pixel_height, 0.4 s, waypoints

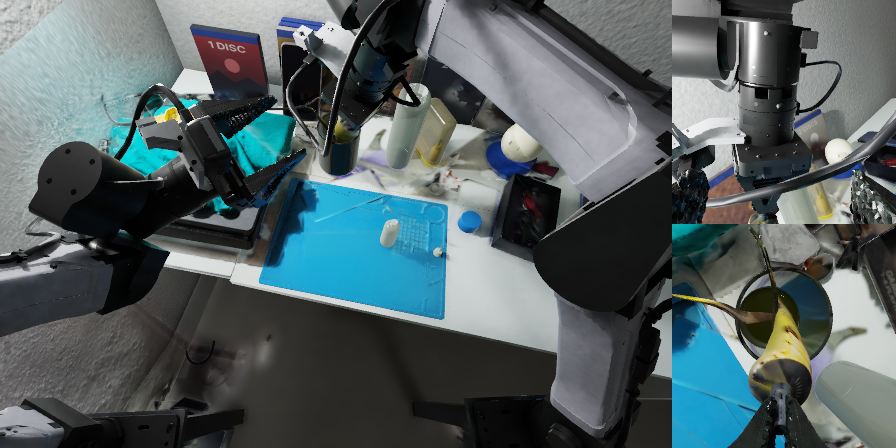R 34 365 391, -12 91 40, 66 -22 72, 7. L -57 278 266, 85 -22 47, 52 35 -78, 69. Camera 549, 2 88 47, 100 -2 0

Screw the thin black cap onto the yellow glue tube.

R353113179497501499493 L278131274498497499501
